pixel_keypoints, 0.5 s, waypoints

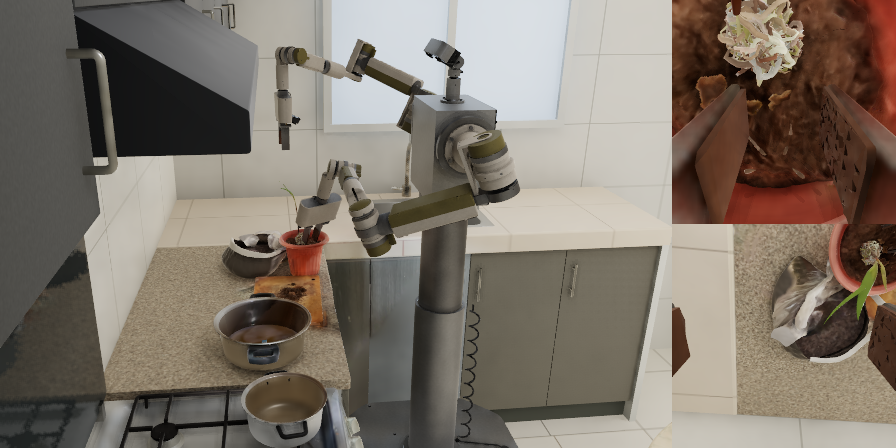R -180 -280 2206, 0 94 35, 18 34 -92, 84. L -87 48 2141, -25 74 62, 79 -21 57, 33. Camera 912, 0 -94 -34

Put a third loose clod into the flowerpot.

R448328500447375498450385502 L473463458475504459459511455
